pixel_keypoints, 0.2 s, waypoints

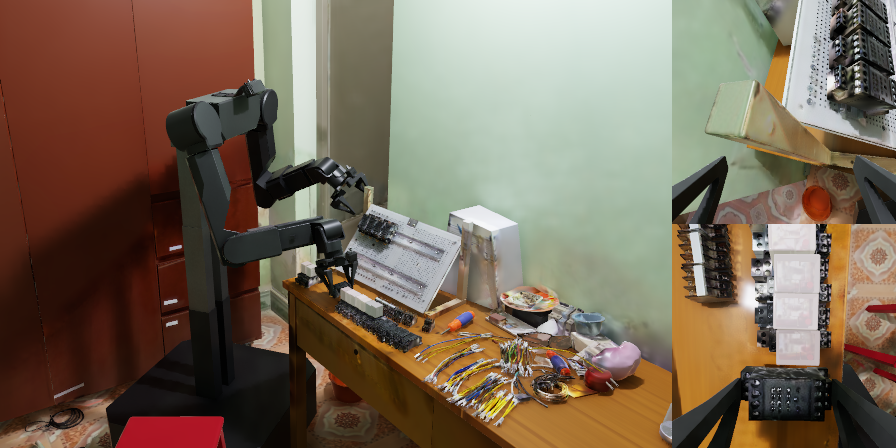R 15 184 1875, 22 97 6, -82 21 -53, 68. L 86 -72 2150, 73 68 -6, -61 61 -51, 99. Camera 874, 0 -94 -34

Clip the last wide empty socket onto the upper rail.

R506510505532555508513573515
